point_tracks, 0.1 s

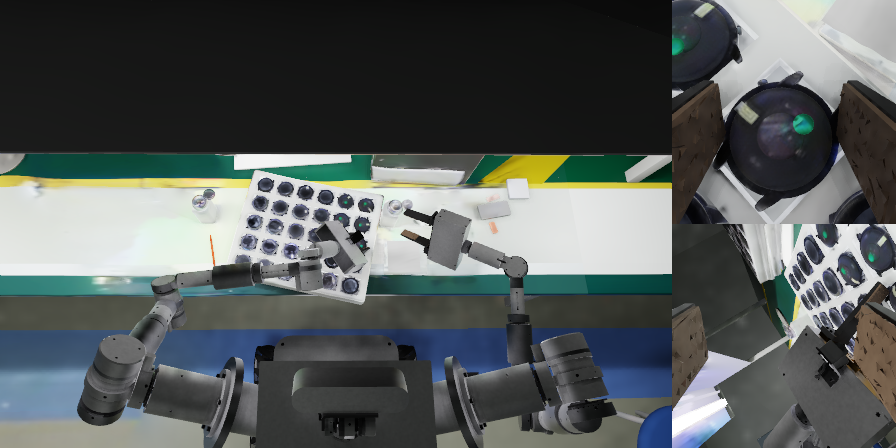R 198 -1 1240, -83 -36 43, -1 77 63, 64. L 71 57 1360, 47 -5 88, 56 79 -26, 47. Camera 1369, 2 -32 -95
0: (448.8, 240.0, 1.189)
1: (409.8, 211.5, 1.214)
2: (406.3, 235.2, 1.267)
10: (341.4, 246.6, 1.254)
11: (366.1, 252.0, 1.351)
12: (353.2, 234.2, 1.368)

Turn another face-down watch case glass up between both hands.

0: (447.8, 240.5, 1.188)
1: (408.8, 212.0, 1.213)
2: (405.4, 235.6, 1.266)
10: (341.3, 245.5, 1.251)
11: (364.9, 249.4, 1.349)
12: (354.2, 234.8, 1.364)
